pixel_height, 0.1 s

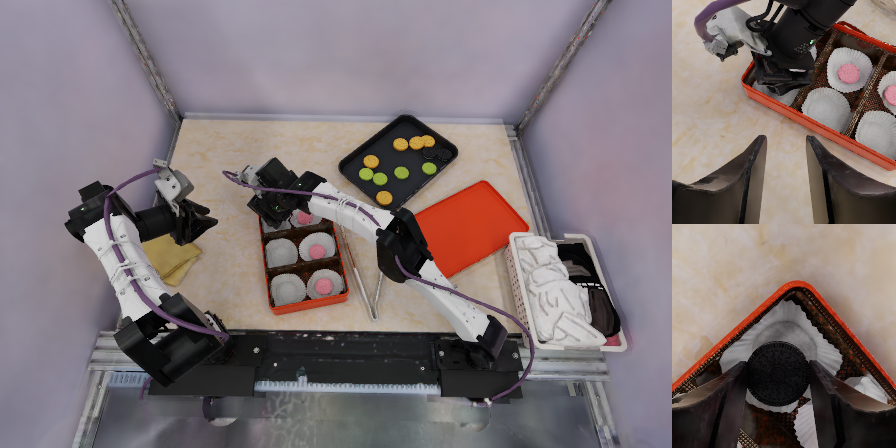R -162 882 506, -53 80 29, 49 1 87, 45. L -264 680 390, 70 39 60, 65 1 -76, 29. Camera 932, 1 88 48, 100 -1 0

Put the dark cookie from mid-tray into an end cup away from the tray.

R273216050500500500492 L208215253500500500501
